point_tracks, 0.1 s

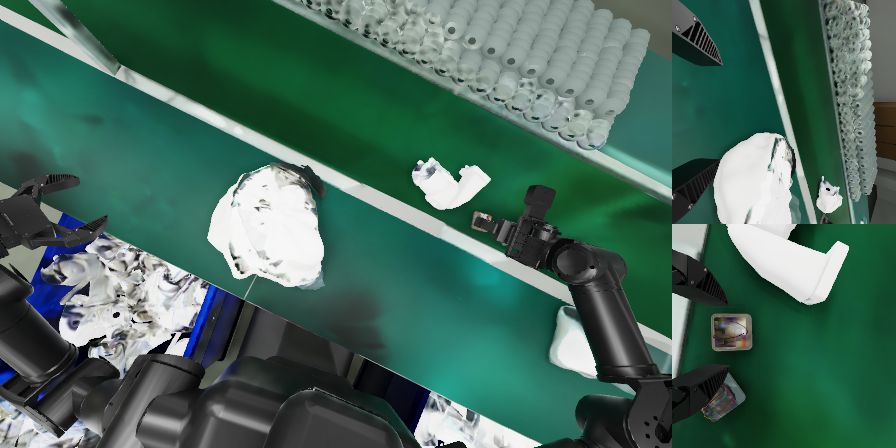R 437 0 886, 1 -20 98, 96 27 4, 65. L -480 -55 635, 58 -44 69, 64 77 -5, 94. Camera 880, 9 -12 -99
0: (512.4, 233.7, 0.769)
1: (475.4, 219.9, 0.884)
2: (503.5, 228.2, 0.888)
10: (27.0, 222.3, 0.553)
11: (118.1, 218.4, 0.632)
12: (84.6, 175.7, 0.638)

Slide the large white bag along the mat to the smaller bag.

0: (520.3, 235.8, 0.735)
1: (479.0, 220.1, 0.849)
2: (511.6, 229.7, 0.854)
